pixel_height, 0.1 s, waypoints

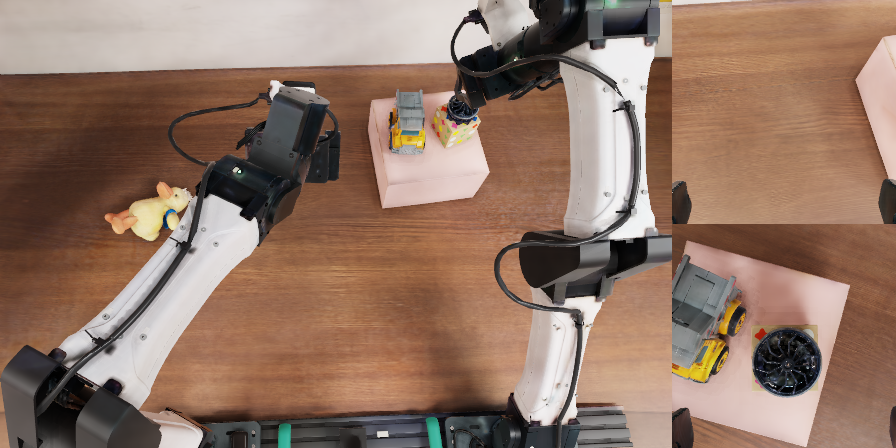R 220 524 430, -15 90 40, 92 -3 39, 81. L -56 572 355, 5 70 71, 100 -1 -6, 82. Camera 788, 0 93 37, 100 0 0

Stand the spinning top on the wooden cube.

R485083260499500500500 L299144215501499500499
